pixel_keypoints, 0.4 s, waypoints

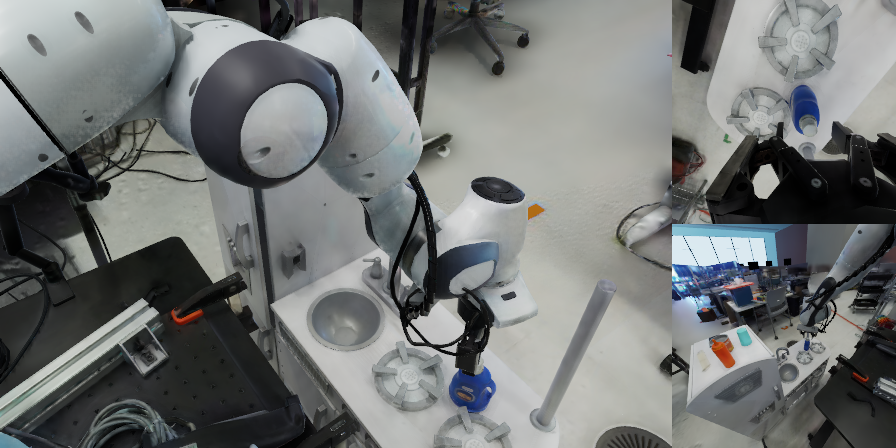R 231 221 920, 7 77 63, 43 -59 68, 62. Camera 924, 0 -74 -67

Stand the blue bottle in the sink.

R646639520633739518646680520
